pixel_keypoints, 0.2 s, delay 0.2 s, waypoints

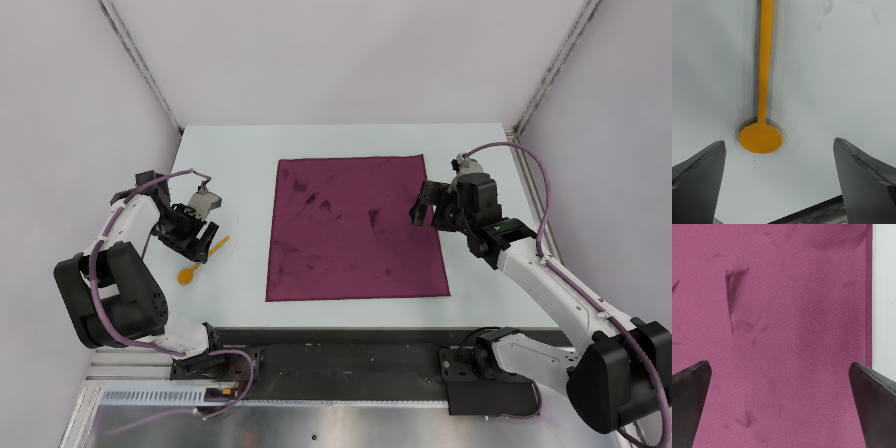R 226 -27 818, -19 -35 92, 97 11 24, 89. L -359 68 867, 16 31 94, 85 43 -29, 69. Camera 855, -2 -51 -86

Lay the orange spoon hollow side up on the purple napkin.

L327522519366558514345533514
